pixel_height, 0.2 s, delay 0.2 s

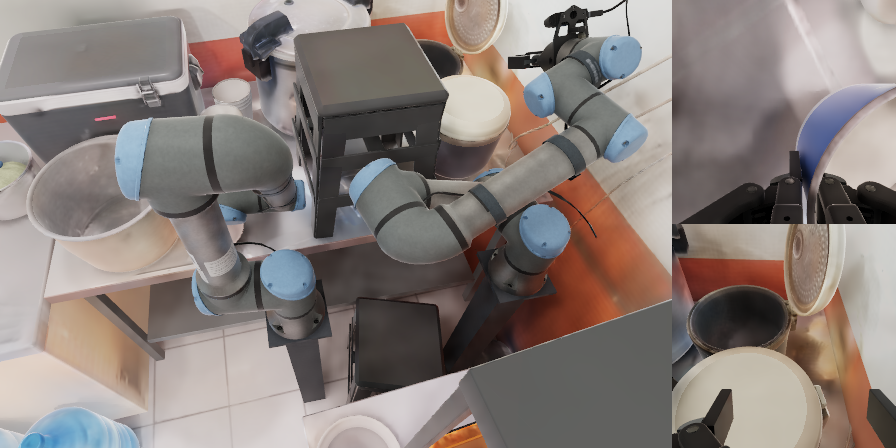R 462 644 941, -15 55 82, 98 -2 20, 87. L -248 1006 839, 9 90 44, 18 -45 88, 7. Camera 1067, -1 82 57, 100 1 0

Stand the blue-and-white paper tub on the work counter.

L260191041500500500503
